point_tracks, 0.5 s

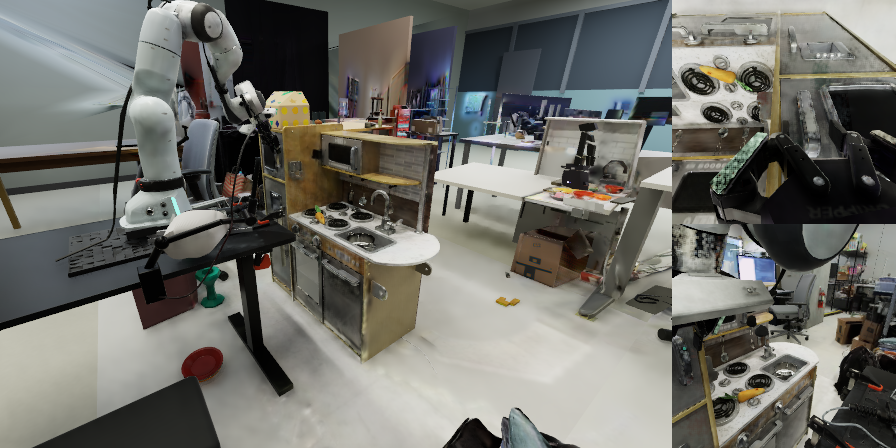R -307 -371 1564, 33 74 59, -62 -30 72, 52. Camera 590, 0 -93 -38
0: (265.0, 129.7, 1.494)
1: (279.4, 152.2, 1.538)
2: (272.5, 150.4, 1.590)

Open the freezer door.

0: (265.0, 129.7, 1.494)
1: (277.3, 151.7, 1.554)
2: (274.6, 150.9, 1.575)
